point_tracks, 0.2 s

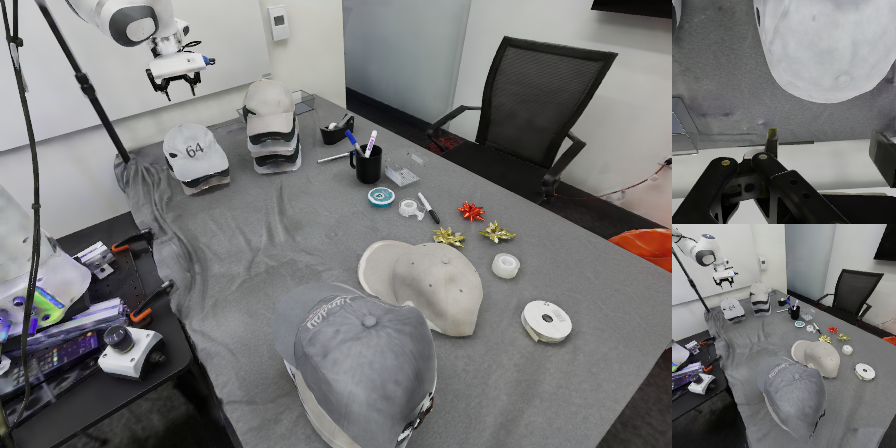R -482 -400 1032, -15 47 87, -88 34 -33, 70. Camera 617, -6 -74 -67
0: (170.0, 60.9, 0.927)
1: (195.8, 92.4, 1.047)
2: (166.0, 98.5, 1.017)

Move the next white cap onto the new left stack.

0: (165.1, 83.8, 0.951)
1: (191.1, 111.3, 1.071)
2: (162.6, 119.3, 1.041)
